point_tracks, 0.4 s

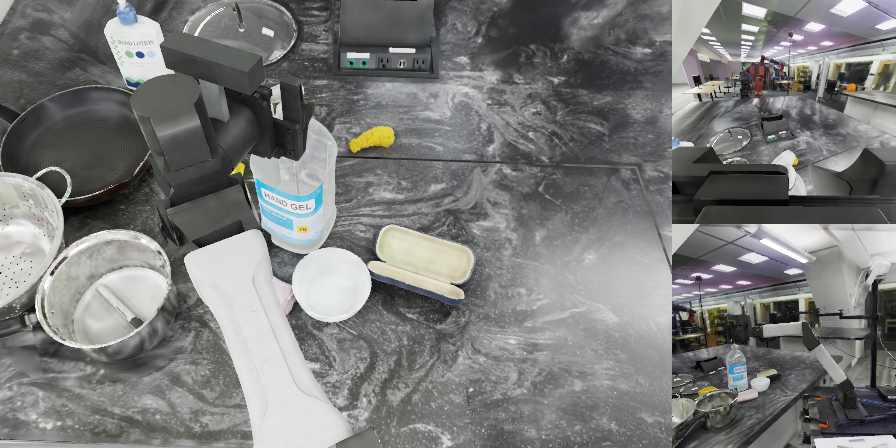R -65 -145 640, 42 -72 55, 91 34 -25, 71. Camera 757, 1 -54 -84
0: (228.2, 169.6, 0.574)
1: (248.5, 92.2, 0.651)
2: (315.7, 113.8, 0.628)

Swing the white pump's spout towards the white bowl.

0: (212.5, 182.5, 0.569)
1: (257.5, 104.9, 0.642)
2: (317.0, 139.1, 0.610)
